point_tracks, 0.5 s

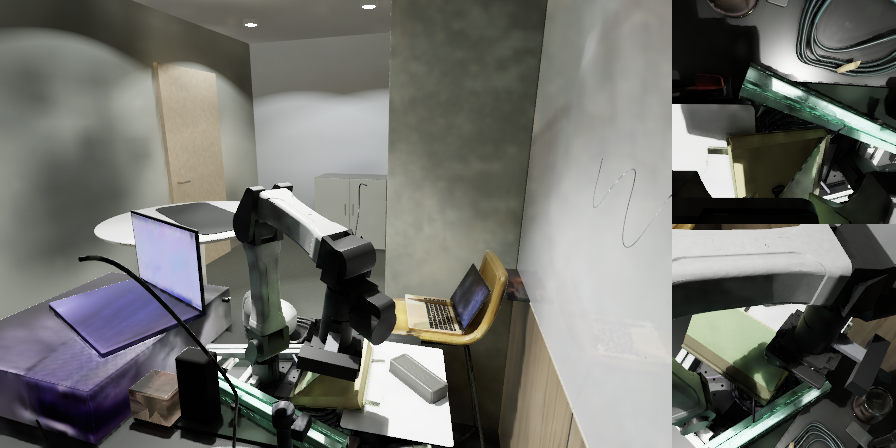R -7 261 734, -14 91 39, -98 -19 9, 52. Camera 585, 0 -97 -25
0: (341.3, 308.0, 0.688)
1: (350.5, 363.9, 0.731)
2: (314.0, 355.6, 0.737)

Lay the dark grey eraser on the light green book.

0: (373.2, 320.8, 0.683)
1: (376.5, 376.0, 0.728)
2: (340.3, 365.3, 0.734)
